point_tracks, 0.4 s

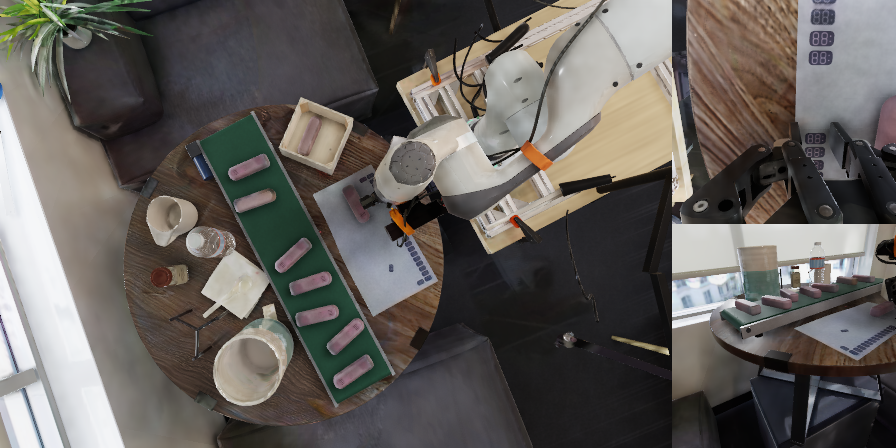R 114 -67 957, -1 8 100, -88 48 -4, 27. Camera 963, 0 -8 -100
0: (390.9, 187.3, 0.838)
1: (392.2, 191.2, 0.958)
2: (375.2, 200.5, 0.956)

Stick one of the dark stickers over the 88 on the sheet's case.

0: (391.2, 186.6, 0.821)
1: (387.8, 193.2, 0.941)
2: (380.4, 197.2, 0.940)
